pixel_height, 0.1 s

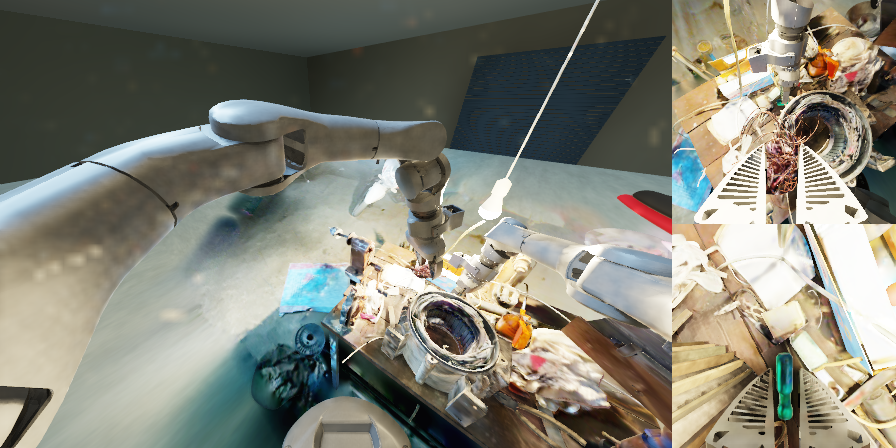R 459 709 458, -21 98 -1, 89 20 41, 36. L 278 445 400, 32 94 11, 31 0 -95, 45. Base. Camera 760, -1 56 83, 100 1 0

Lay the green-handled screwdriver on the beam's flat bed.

R448304042500500501501 L428269316500500500455 B500500500
